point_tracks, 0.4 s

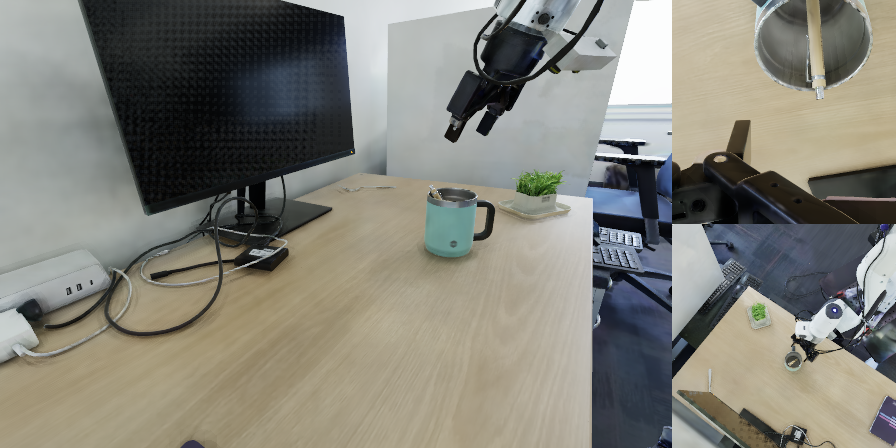R 221 -147 548, -22 72 66, -79 26 -55, 88. Camera 302, -5 -92 -38
0: (505.9, 63.0, 0.470)
1: (483.4, 133.8, 0.578)
2: (447.0, 141.2, 0.518)

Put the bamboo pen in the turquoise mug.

done
